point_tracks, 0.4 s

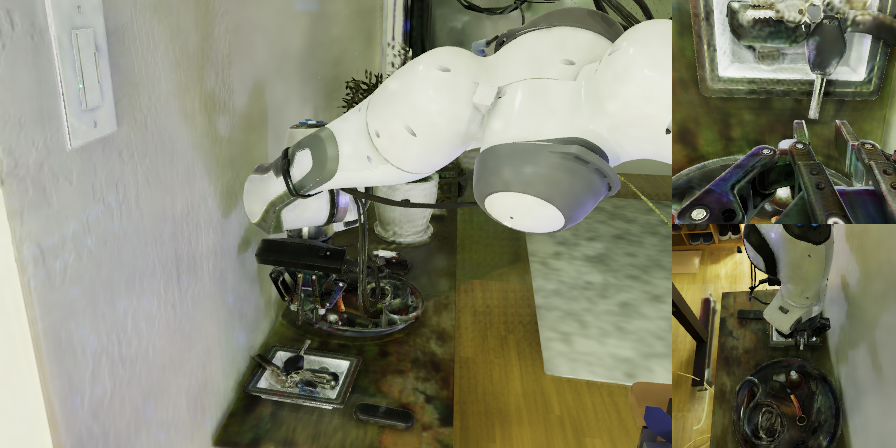R -47 162 1086, -3 91 40, -98 -11 19, 25. Camera 622, 0 -93 -36
0: (309.5, 255.7, 1.038)
1: (321.3, 319.2, 1.082)
2: (296.2, 315.5, 1.091)

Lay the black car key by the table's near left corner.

0: (306.3, 257.9, 1.031)
1: (316.6, 323.8, 1.069)
2: (291.1, 319.0, 1.080)
